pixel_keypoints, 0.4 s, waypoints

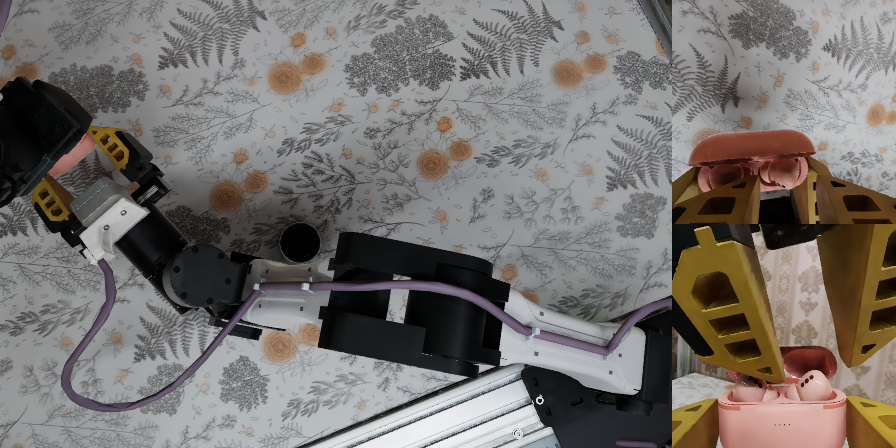R -263 -67 627, -64 -75 -16, 76 -65 1, 60. L -260 -85 595, 6 -21 98, 72 -67 -19, 27. Camera 762, 1 -20 -98

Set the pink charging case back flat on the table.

R320533500208435500265363500 L142380477233339482204387481
